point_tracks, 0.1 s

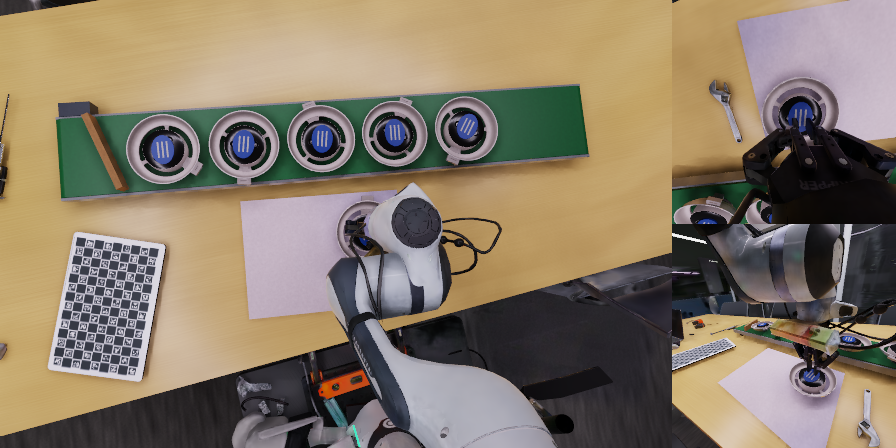R 77 14 847, -9 5 99, -99 -7 -8, 21. Camera 893, 9 -6 -99
0: (381.6, 228.2, 0.728)
1: (379.5, 230.9, 0.849)
2: (361.4, 229.7, 0.846)

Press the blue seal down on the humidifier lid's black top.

0: (380.7, 228.9, 0.735)
1: (373.8, 232.2, 0.856)
2: (365.0, 231.6, 0.854)
